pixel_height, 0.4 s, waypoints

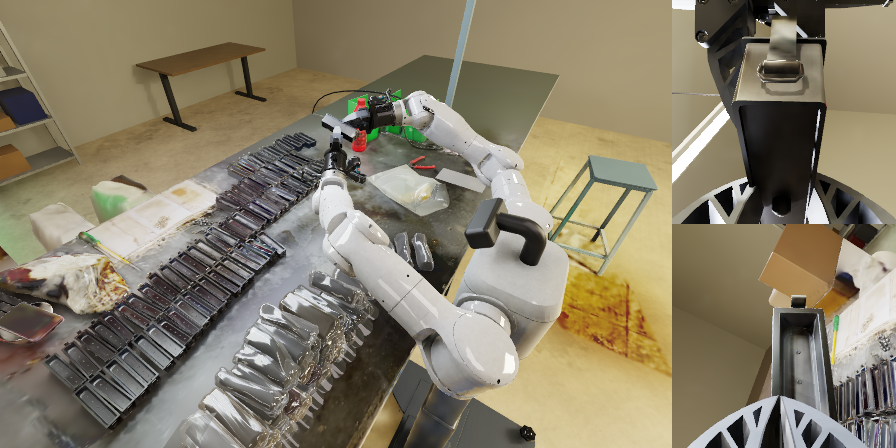R 29 430 1000, -98 9 -16, 0 88 48, 2. L 4 449 992, 7 -49 87, 0 87 49, 27. Camera 819, 0 65 76, 100 0 0

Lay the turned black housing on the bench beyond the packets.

R345124389486500521498 L336129376486501521473
